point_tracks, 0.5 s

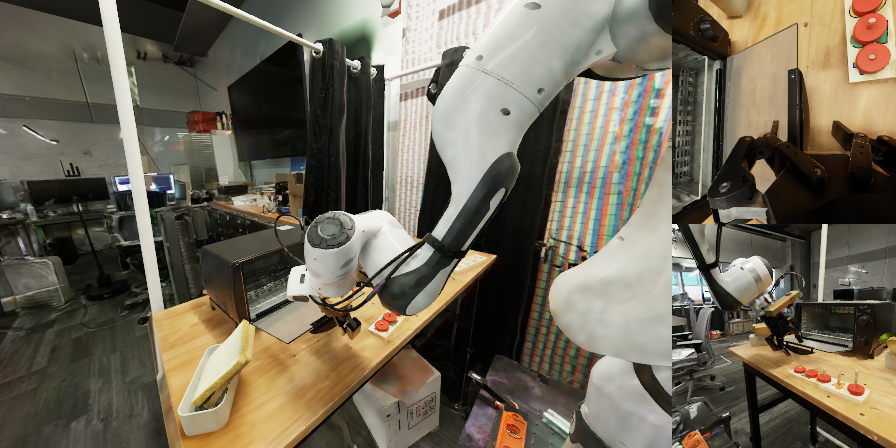R -3 239 588, 2 67 74, 68 54 -50, 70. Camera 421, -4 -97 -24
0: (333.9, 299.2, 0.499)
1: (323.2, 307.1, 0.610)
2: (347.7, 333.9, 0.566)

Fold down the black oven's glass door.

0: (335.1, 303.3, 0.503)
1: (325.0, 313.3, 0.612)
2: (349.8, 339.8, 0.564)
